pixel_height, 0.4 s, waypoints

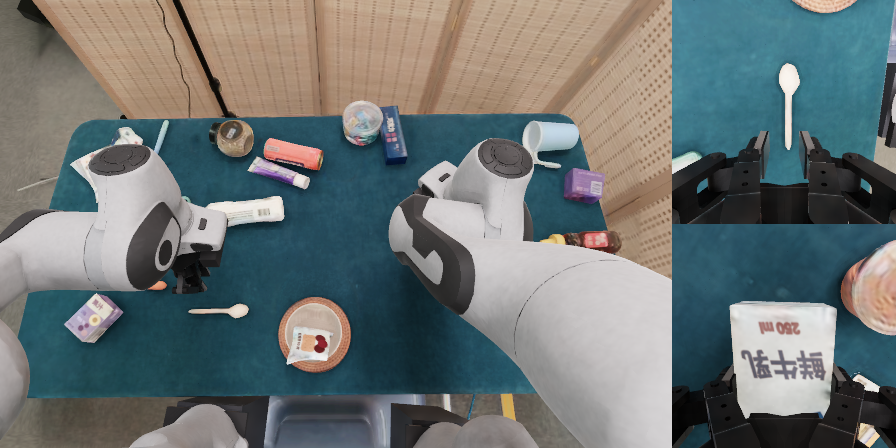R 217 729 245, 1 100 0, 80 -1 60, 60. L -268 697 154, -2 97 -24, 1 -24 -97, 25. Camera 854, 0 93 36, 100 1 0

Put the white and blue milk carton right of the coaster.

R424279108500500500461 L201278157500500500499
